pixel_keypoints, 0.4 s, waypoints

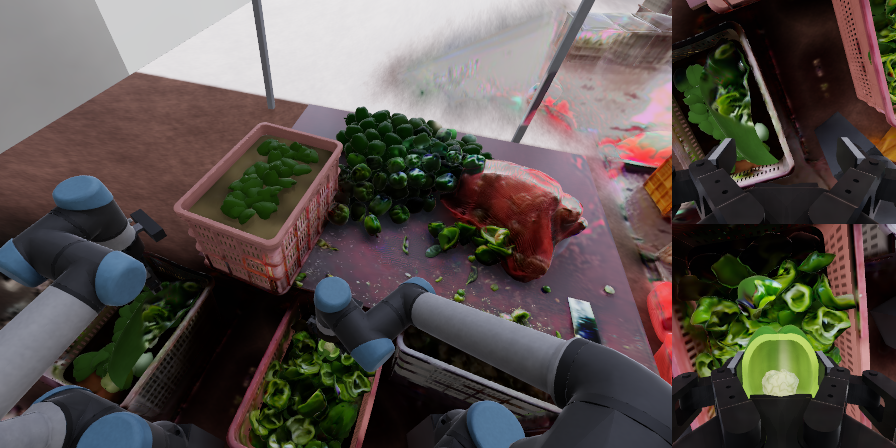R -12 329 880, -2 65 76, 87 38 -31, 56. L -460 134 782, -4 66 75, 77 49 -39, 85. Camera 984, 2 -65 -76

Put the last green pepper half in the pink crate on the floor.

R443743462443755461454768472 L290538500
